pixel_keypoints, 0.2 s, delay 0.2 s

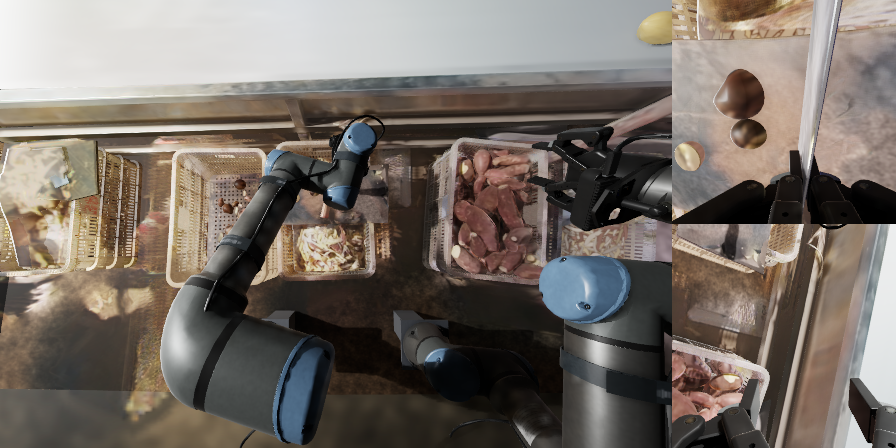R 385 -117 469, -23 -42 88, -24 -85 -47, 62. L -12 -134 845, -23 18 96, 97 6 22, 4. Camera 1171, -3 -12 -99

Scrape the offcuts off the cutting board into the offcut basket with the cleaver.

R776433500697437498702379503 L504435509498438508494437511
